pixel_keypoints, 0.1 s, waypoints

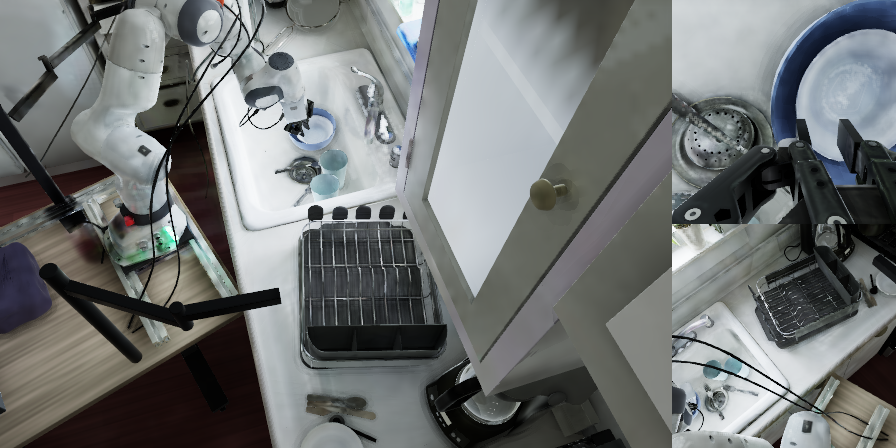R -109 -315 1731, 12 39 91, 56 -79 25, 27. Camera 1201, 0 -54 -84

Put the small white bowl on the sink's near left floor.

R460327499464365500470353499
